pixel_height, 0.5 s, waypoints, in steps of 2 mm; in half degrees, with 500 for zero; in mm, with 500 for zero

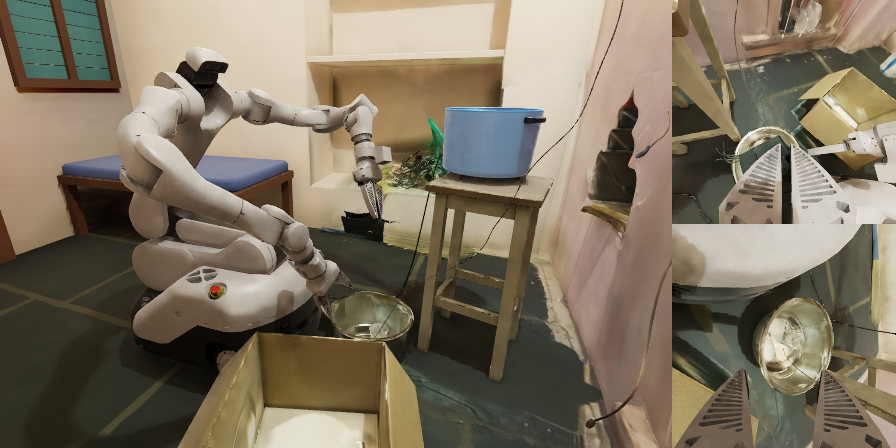R 11 604 960, 39 83 40, 56 -56 61, 104. L 131 367 1098, 16 85 -51, -76 -22 -61, 11. Camera 899, 0 34 94, 100 0 0

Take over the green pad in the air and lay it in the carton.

R336278177522503480502 L377214266500500500489
